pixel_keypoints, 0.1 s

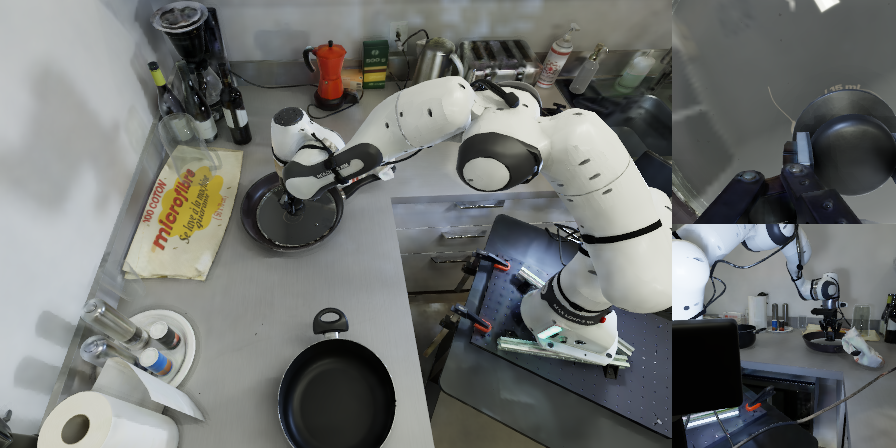R -124 -59 1094, -5 53 84, -46 74 -49, 46. Camera 921, 0 -58 -82

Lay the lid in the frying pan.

R455435507459469496455478514
